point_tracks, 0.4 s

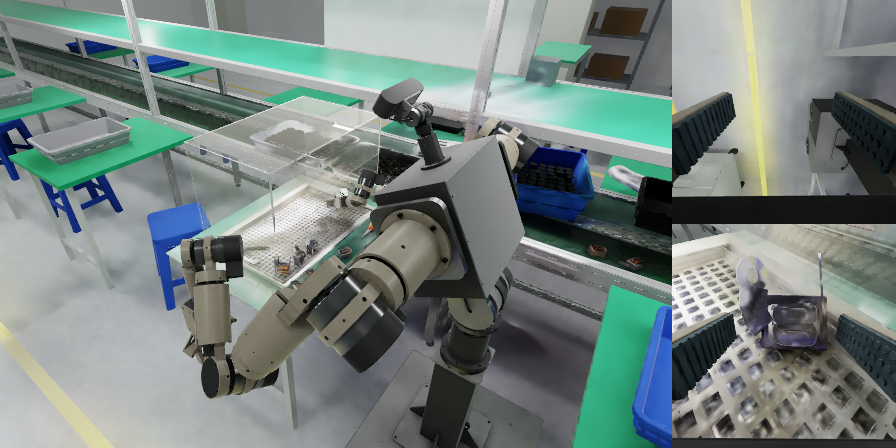R 15 -92 1717, -21 -3 98, 97 -13 21, 74. L -300 319 1008, 2 84 55, 58 -46 68, 75. Camera 923, 0 -83 -56
0: (346.1, 201.7, 1.600)
1: (328.7, 203.7, 1.707)
2: (350.2, 201.0, 1.727)
10: (206.4, 317.7, 0.942)
11: (230.0, 339.3, 1.040)
12: (200.2, 365.1, 0.975)

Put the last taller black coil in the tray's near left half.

0: (346.1, 201.7, 1.600)
1: (335.6, 202.6, 1.714)
2: (343.4, 201.6, 1.721)
